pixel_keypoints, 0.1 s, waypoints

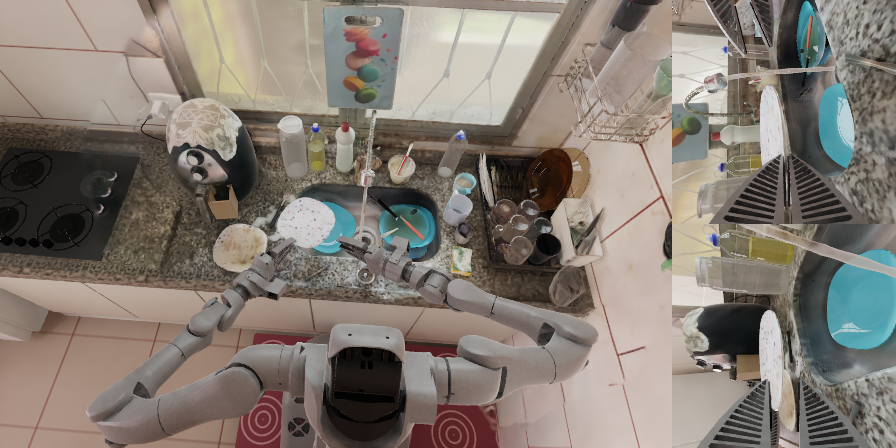R 22 63 1272, -78 -32 55, 26 63 74, 29. L -148 60 1297, 52 -58 63, -15 66 73, 3. Camera 1420, 1 -48 -88

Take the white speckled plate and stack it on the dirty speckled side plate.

R542534492508512492514527497 L417575495437540496438536502
